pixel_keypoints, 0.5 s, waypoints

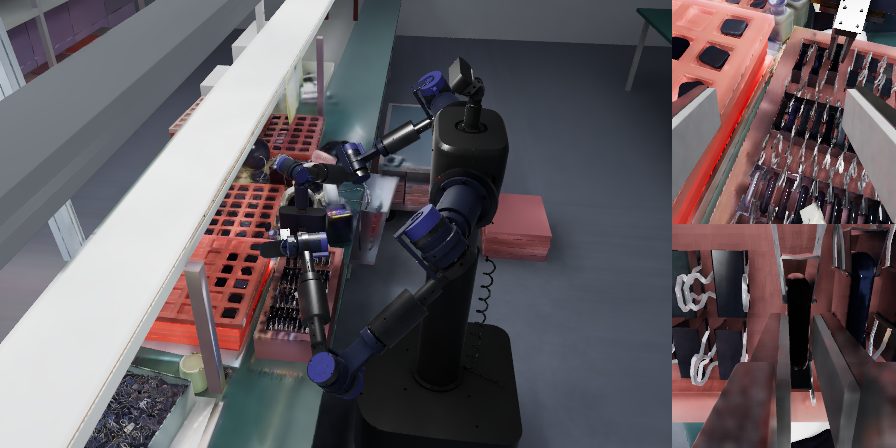R -113 92 2091, 0 82 57, -99 -7 10, 10. L -158 78 1843, -14 6 99, 98 -10 14, 54. Camera 1277, 0 -83 -56

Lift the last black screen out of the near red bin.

R471468500473518484468518483 L453535502460534502440538502
